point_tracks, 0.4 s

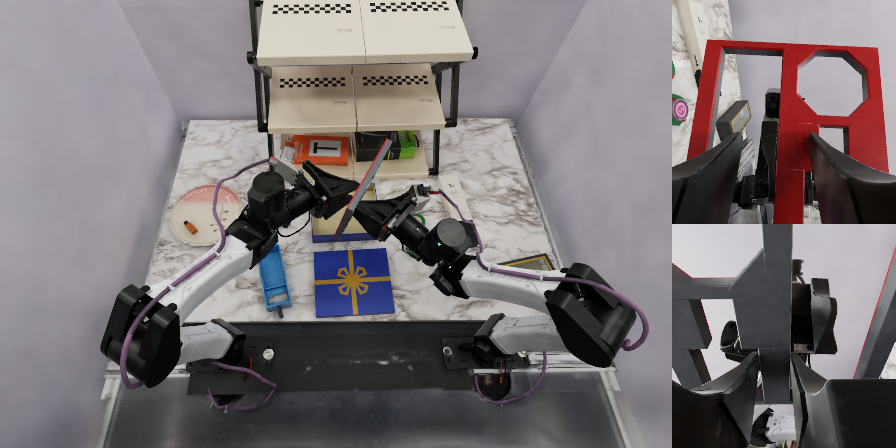R 45 -36 774, -75 -65 14, -17 38 91, 23. L 28 -72 800, 78 -48 40, 18 -43 -88, 52. Camera 929, 0 -51 -86
0: (402.0, 244.7, 0.758)
1: (360.1, 202.4, 0.755)
2: (355.6, 211.1, 0.794)
10: (303.5, 216.8, 0.753)
11: (352.6, 181.7, 0.768)
12: (345.4, 198.8, 0.832)

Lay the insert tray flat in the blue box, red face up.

0: (401.7, 244.9, 0.758)
1: (357.8, 205.5, 0.762)
2: (355.1, 211.0, 0.787)
10: (306.7, 214.2, 0.744)
11: (357.7, 179.5, 0.754)
12: (350.6, 196.2, 0.819)
